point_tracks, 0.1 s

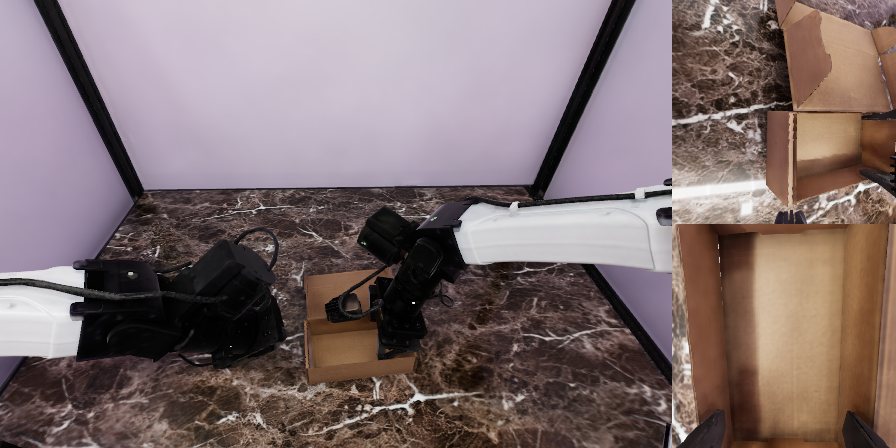R 75 190 591, -28 75 60, -7 -64 76, 71. L -87 167 522, 41 33 85, 86 -45 -23, 0. Camera 580, -1 -76 -65
0: (409.0, 291.1, 0.519)
1: (384.8, 360.7, 0.556)
2: (375.9, 313.2, 0.625)
10: (223.9, 328.7, 0.420)
11: (283.8, 332.3, 0.520)
12: (272.8, 337.4, 0.525)

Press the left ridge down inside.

0: (409.3, 292.8, 0.519)
1: (385.2, 362.8, 0.556)
2: (376.1, 314.9, 0.626)
10: (223.7, 328.7, 0.420)
11: (283.7, 332.3, 0.520)
12: (272.7, 337.3, 0.525)
